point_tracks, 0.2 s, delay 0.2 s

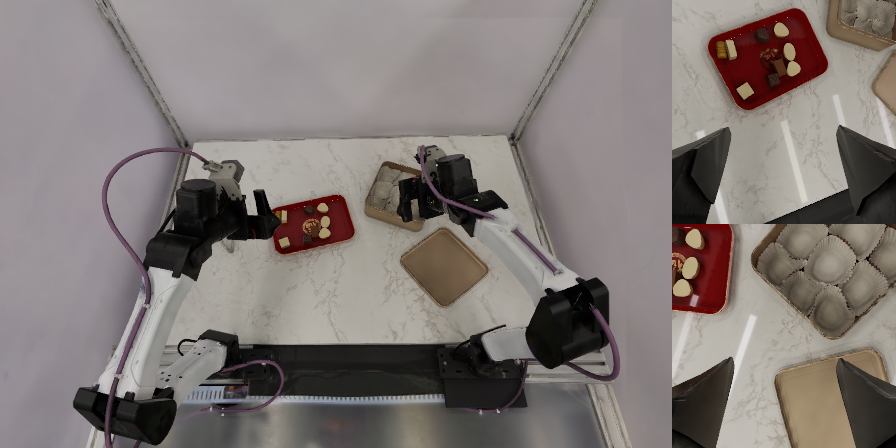R 199 -48 926, -32 -22 92, 93 -25 27, 84. L -173 -10 821, 38 -35 86, 92 4 -39, 87. Camera 974, -3 -51 -86
0: (443.7, 214.0, 0.815)
1: (396.9, 209.9, 0.912)
2: (433.3, 199.9, 0.940)
10: (223.6, 240.4, 0.718)
11: (278.7, 220.2, 0.800)
12: (238.4, 218.7, 0.842)

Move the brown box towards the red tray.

0: (429.4, 196.0, 0.867)
1: (398.5, 210.5, 0.972)
2: (408.6, 197.9, 0.986)
10: (211.2, 235.8, 0.731)
11: (256.6, 226.4, 0.843)
12: (211.6, 222.0, 0.853)
